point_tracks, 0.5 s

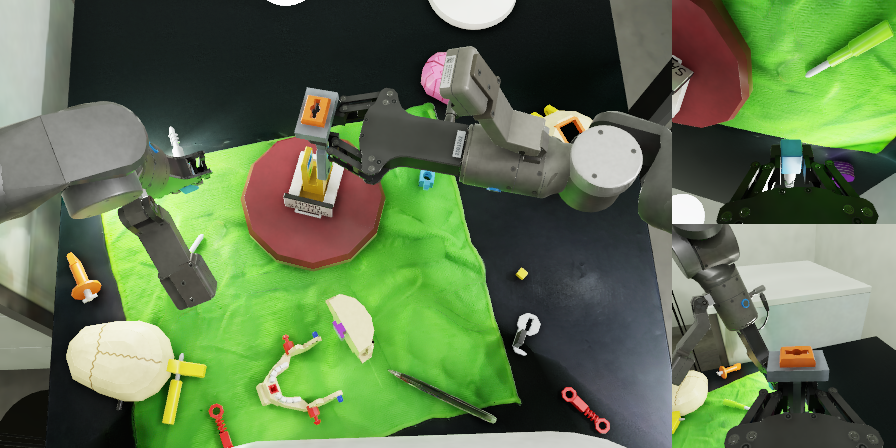R -15 -94 742, -97 -19 16, 23 -92 30, 16. L -171 -48 881, 10 1 99, -93 36 9, 19. Camera 891, 0 -31 -95
0: (445.2, 147.6, 0.723)
1: (316.2, 142.2, 0.736)
2: (325.2, 109.0, 0.747)
10: (149.7, 174.2, 0.762)
11: (170.1, 188.0, 0.883)
12: (201.1, 175.5, 0.880)

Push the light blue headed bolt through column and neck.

0: (434.6, 145.6, 0.743)
1: (310.3, 128.2, 0.748)
2: (315.3, 109.8, 0.754)
10: (146.4, 165.7, 0.760)
11: (181.8, 175.4, 0.880)
12: (198.6, 174.3, 0.877)
